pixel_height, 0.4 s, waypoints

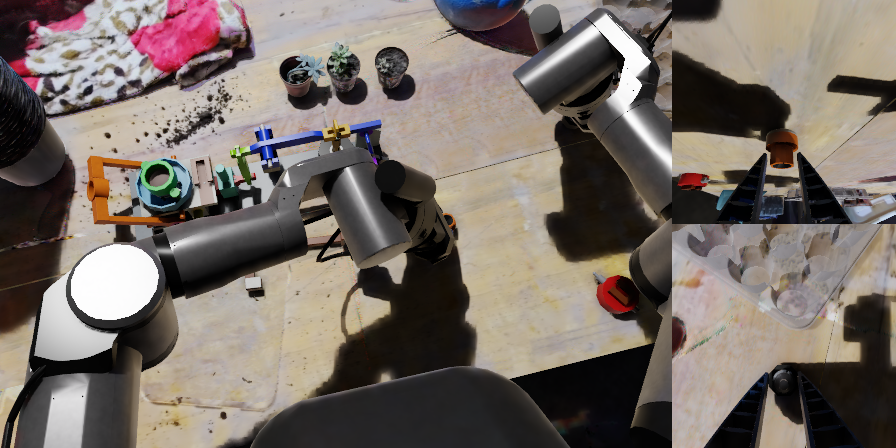R 394 809 456, 42 86 27, 54 -1 -84, 28. L 163 805 267, 47 86 19, -39 0 92, 29. Camera 841, 0 95 31, 100 0 0

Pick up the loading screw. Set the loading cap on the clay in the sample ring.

R578112031500500500472 L444221037500500500471
